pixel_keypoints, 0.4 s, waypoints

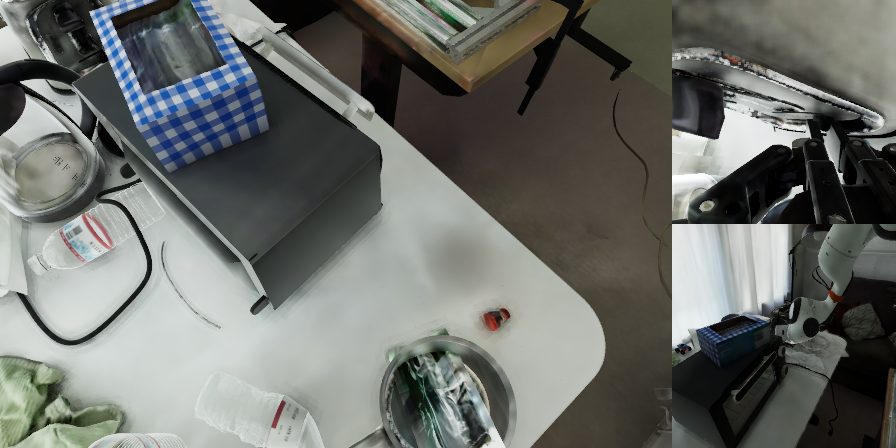R -409 -302 780, -79 35 50, 47 -18 86, 12. Camera 610, -2 -45 -89

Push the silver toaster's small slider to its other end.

R313191493262247485286253502
